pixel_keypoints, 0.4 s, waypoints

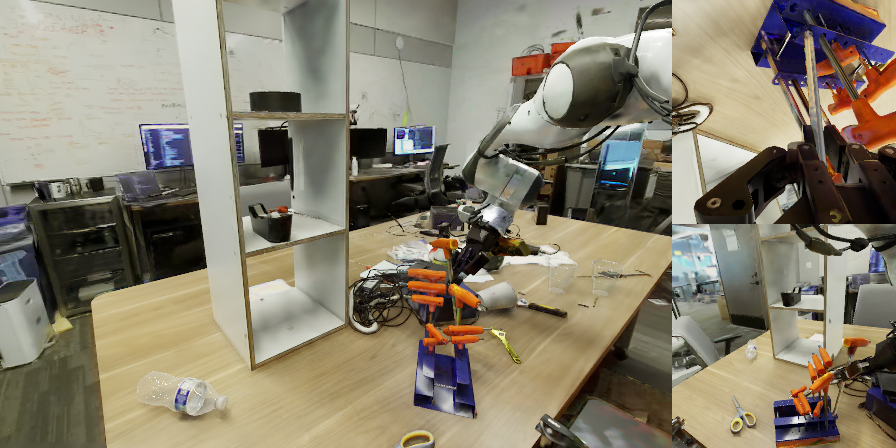R 303 146 836, -57 81 -16, 19 -7 -98, 11. Camera 587, -1 -96 -29

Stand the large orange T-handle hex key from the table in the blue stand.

R647540473620597478624600490
